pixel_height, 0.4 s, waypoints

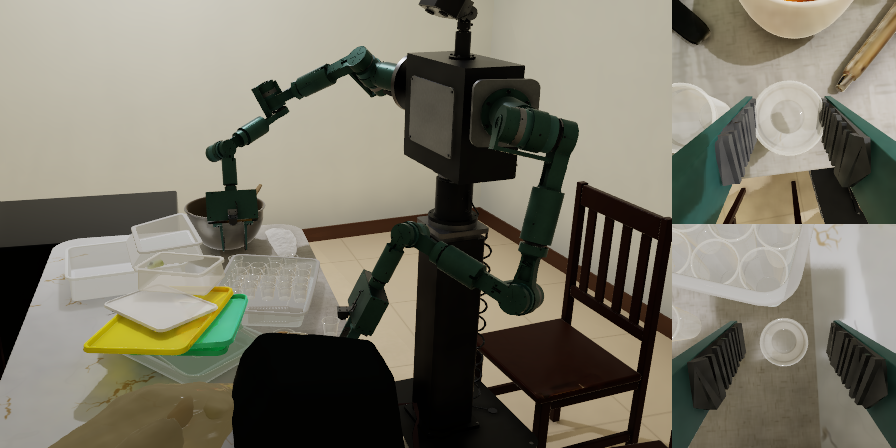R -301 811 2032, 8 90 -43, -99 1 -16, 58. L 20 844 1500, -43 90 -4, -8 1 100, 41. Camera 888, 0 34 94, 100 0 0

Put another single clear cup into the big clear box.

R235246077500500500501 L316289137501522501498
